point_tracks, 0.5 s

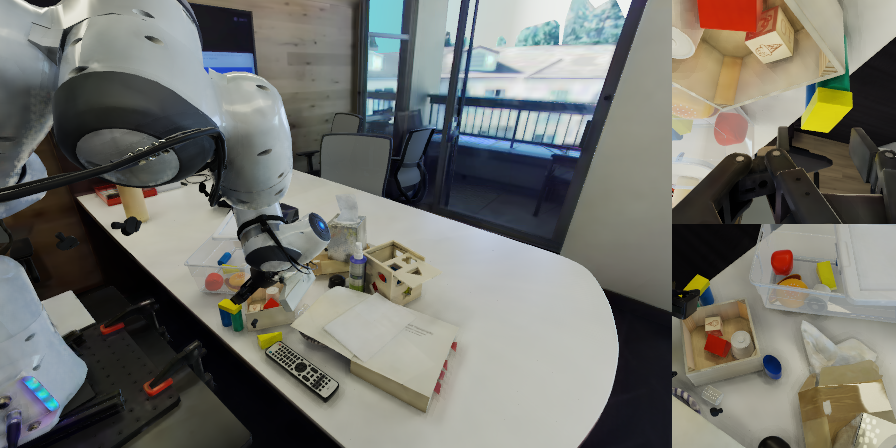R -252 186 864, -63 53 56, -35 45 -82, 48. Camera 647, -1 -90 -43
0: (264.2, 273.8, 0.797)
1: (248.3, 286.3, 0.892)
2: (233.3, 302.4, 0.836)

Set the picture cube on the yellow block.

0: (259.3, 254.9, 0.821)
1: (250.4, 279.9, 0.908)
2: (242.4, 296.3, 0.849)
